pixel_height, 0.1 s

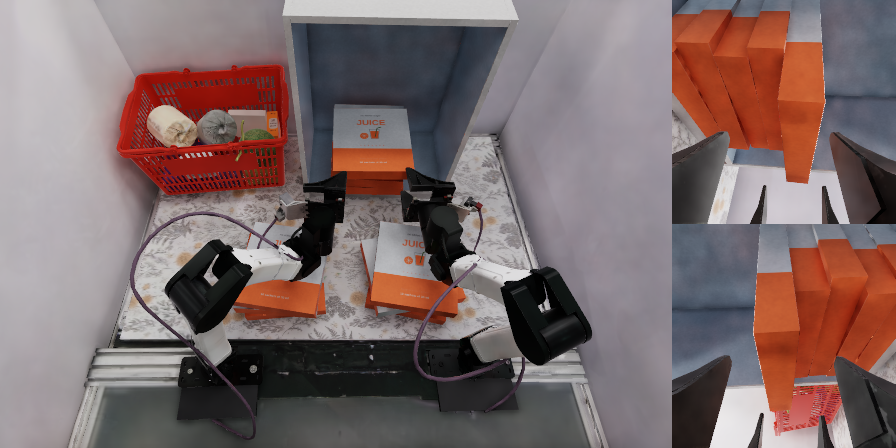R 185 750 573, -4 6 100, 0 100 -6, 84. L 10 763 571, 6 9 99, 3 -100 9, 84. Camera 962, 0 86 52, 100 0 0

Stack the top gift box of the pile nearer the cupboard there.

R410185213500501499501 L339185216504497496501
